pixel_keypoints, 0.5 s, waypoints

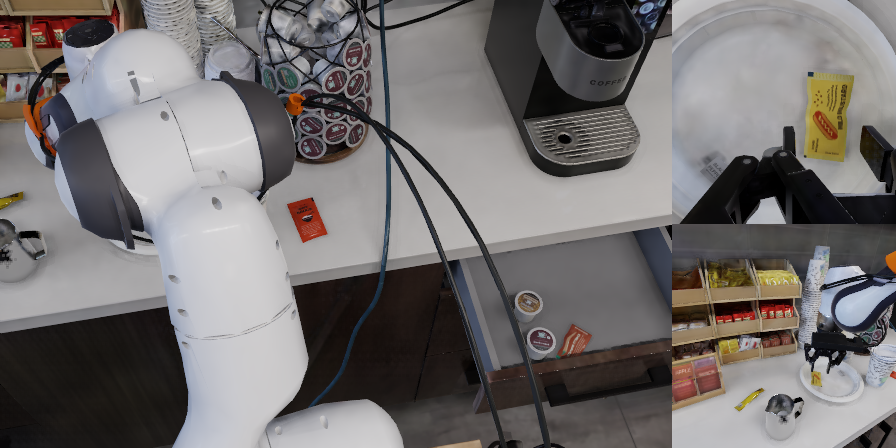R -350 -72 1319, -4 55 83, -91 -36 20, 52. Camera 1107, 0 -55 -83

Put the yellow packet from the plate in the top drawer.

R287387534318461531287442532
